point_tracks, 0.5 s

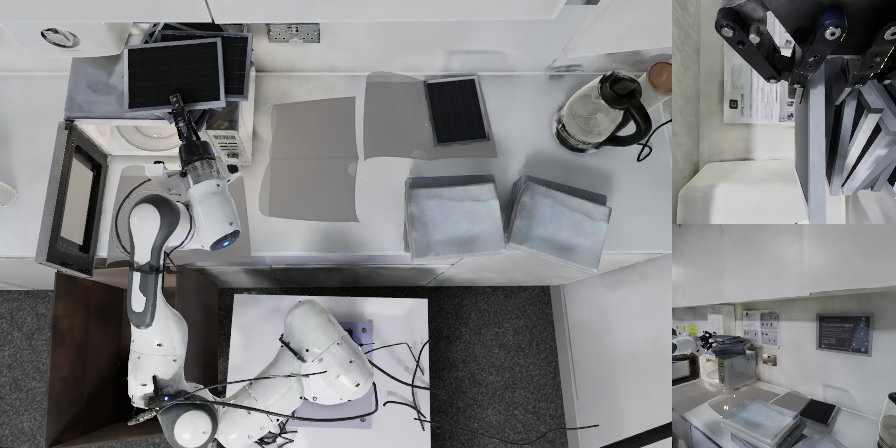R -351 -267 1121, -36 -90 24, -1 26 97, 34. Camera 1410, 2 -25 -97
0: (194.1, 150.7, 1.092)
1: (174.7, 98.0, 1.095)
2: (181.8, 109.7, 1.147)

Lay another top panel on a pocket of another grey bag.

0: (193.5, 149.2, 1.094)
1: (176.5, 100.1, 1.112)
2: (179.1, 104.5, 1.131)
